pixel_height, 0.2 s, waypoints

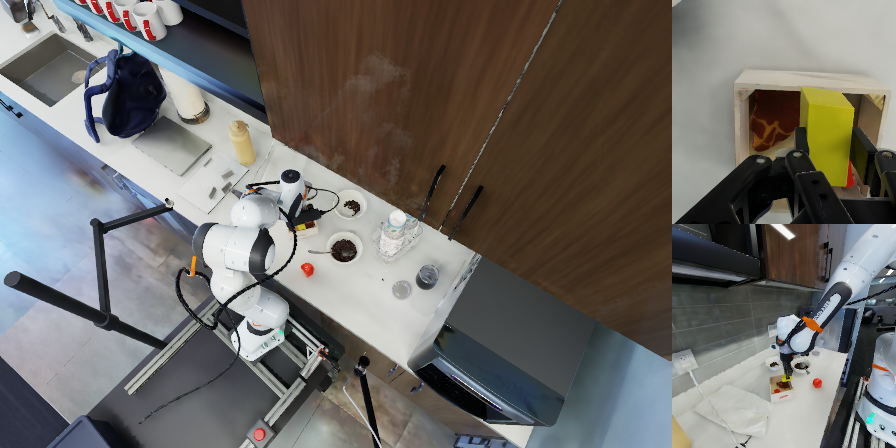R -156 1484 774, 1 100 1, -95 1 -31, 30. Camera 1602, 0 89 45, 100 0 0

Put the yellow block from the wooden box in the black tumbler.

R313229155504529500471
